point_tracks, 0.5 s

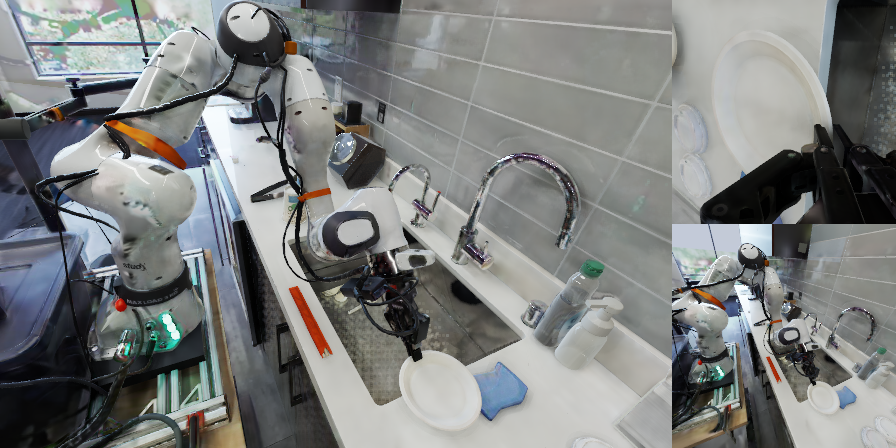R 160 262 668, 25 97 -5, -38 14 92, 8. Camera 811, 5 -82 -57
0: (399.3, 295.4, 0.674)
1: (419.1, 354.8, 0.655)
2: (410.8, 351.8, 0.681)

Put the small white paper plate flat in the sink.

0: (400.4, 272.5, 0.718)
1: (418.0, 327.6, 0.699)
2: (412.7, 326.4, 0.718)
